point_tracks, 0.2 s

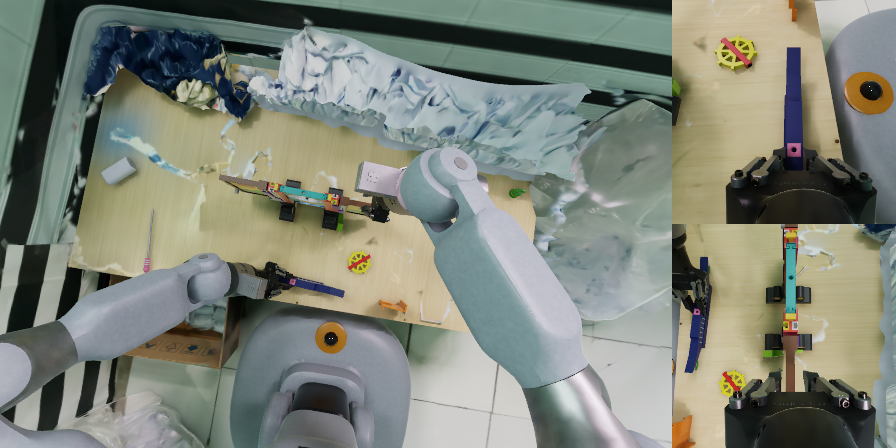R 61 -47 735, -25 2 97, 19 -98 7, 25. L -120 160 950, 49 17 85, -23 97 -6, 20. Camera 987, -1 -6 -100
0: (386.3, 196.7, 0.619)
1: (362.5, 212.7, 0.733)
2: (366.3, 192.2, 0.737)
10: (264.1, 280.2, 0.848)
11: (291.4, 288.4, 0.949)
12: (294.9, 274.4, 0.951)

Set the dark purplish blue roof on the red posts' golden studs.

0: (386.2, 196.7, 0.619)
1: (362.5, 212.8, 0.733)
2: (366.3, 192.1, 0.737)
10: (261.0, 278.9, 0.817)
11: (290.4, 284.0, 0.919)
12: (292.2, 276.7, 0.920)
